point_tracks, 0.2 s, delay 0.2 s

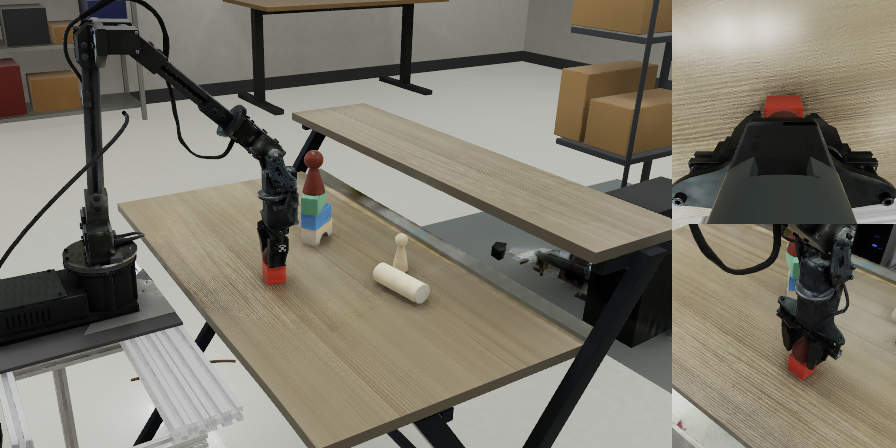R -94 46 1058, -1 92 39, 35 36 -86, 31. Camera 498, 1 -92 -39
0: (271.1, 178.8, 1.012)
1: (268.6, 247.8, 1.080)
2: (278.1, 261.5, 1.036)

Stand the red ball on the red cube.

0: (271.2, 179.0, 1.011)
1: (267.6, 245.2, 1.089)
2: (280.7, 264.3, 1.028)
